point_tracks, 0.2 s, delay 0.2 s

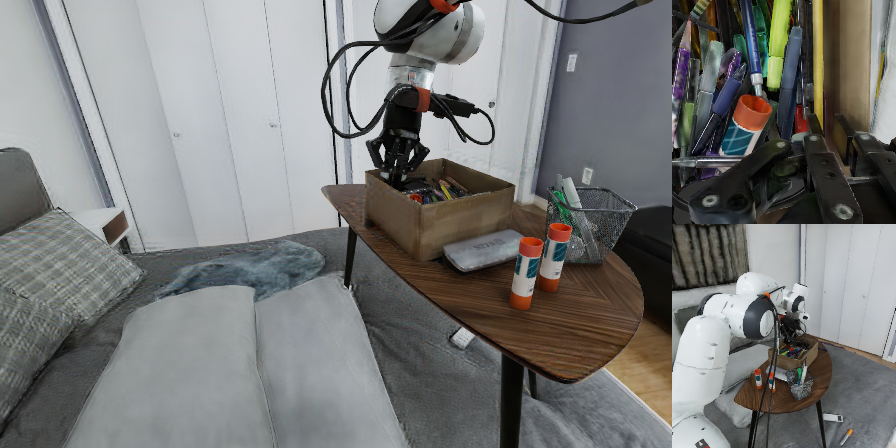R 114 -78 718, -13 96 23, -95 -5 -32, 16. Camera 335, -6 -90 -42
0: (401.9, 124.8, 0.690)
1: (399.7, 186.3, 0.723)
2: (383.9, 184.8, 0.712)

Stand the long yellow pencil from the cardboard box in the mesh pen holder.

0: (400.6, 132.8, 0.701)
1: (397.7, 192.8, 0.737)
2: (382.0, 191.4, 0.725)
